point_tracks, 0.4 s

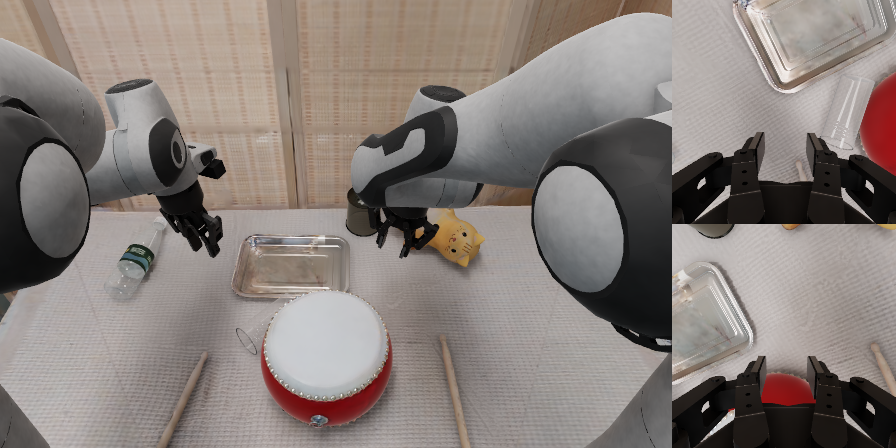R 111 40 879, -13 68 72, 87 42 -25, 38. L -255 41 881, 14 74 66, 87 23 -44, 38. Camera 834, -1 -72 -69
0: (408.5, 199.6, 0.793)
1: (380.2, 238.1, 0.886)
2: (407.2, 251.0, 0.872)
10: (181.3, 196.8, 0.802)
11: (215.1, 249.0, 0.868)
12: (193.0, 241.5, 0.894)

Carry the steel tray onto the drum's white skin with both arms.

0: (385.9, 196.5, 0.863)
1: (358.3, 235.2, 0.948)
2: (384.9, 243.0, 0.945)
10: (194.6, 193.7, 0.874)
11: (229.9, 238.1, 0.944)
12: (205.7, 237.6, 0.961)
